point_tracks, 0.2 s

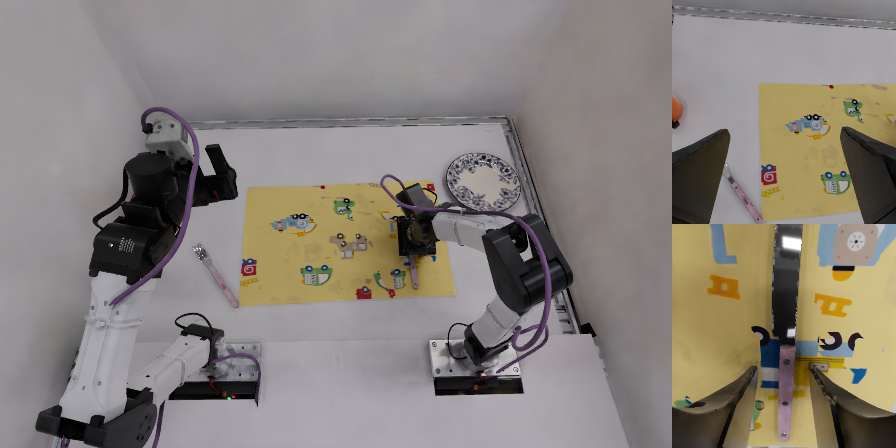R 203 77 1032, -1 19 98, 100 -3 2, 41. L -243 -94 724, 5 -64 77, 99 -9 -14, 91. Camera 960, -1 -49 -87
0: (421.7, 246.5, 0.914)
1: (400.1, 252.9, 1.032)
2: (422.7, 252.1, 1.033)
10: (184.8, 213.0, 0.631)
11: (235.4, 171.0, 0.716)
12: (180.2, 177.1, 0.731)

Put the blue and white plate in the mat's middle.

0: (422.9, 247.5, 0.909)
1: (401.7, 254.7, 1.026)
2: (424.8, 253.8, 1.026)
10: (184.7, 213.0, 0.631)
11: (235.4, 171.0, 0.716)
12: (180.2, 177.1, 0.731)
